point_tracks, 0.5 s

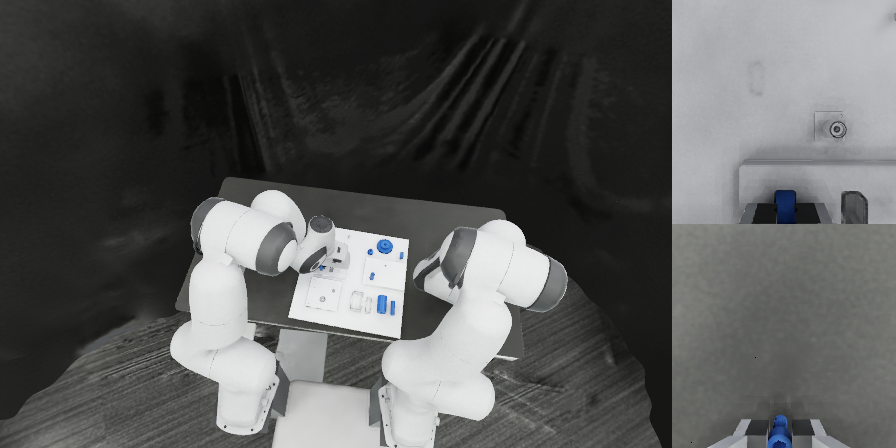R 390 232 1256, -2 53 85, 98 16 -8, 11. L -52 151 1298, -3 53 84, 98 17 -7, 8. Camera 1215, 2 -53 -85
0: (456.8, 275.9, 1.154)
1: (442.0, 289.0, 1.257)
2: (450.9, 290.6, 1.255)
10: (321.6, 249.9, 1.197)
11: (325.5, 266.1, 1.298)
12: (318.0, 264.8, 1.299)

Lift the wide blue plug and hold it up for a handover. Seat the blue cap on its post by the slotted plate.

0: (456.7, 276.2, 1.150)
1: (439.8, 288.8, 1.254)
2: (453.0, 291.1, 1.250)
10: (320.8, 248.6, 1.184)
11: (327.2, 265.5, 1.283)
12: (315.2, 263.4, 1.287)
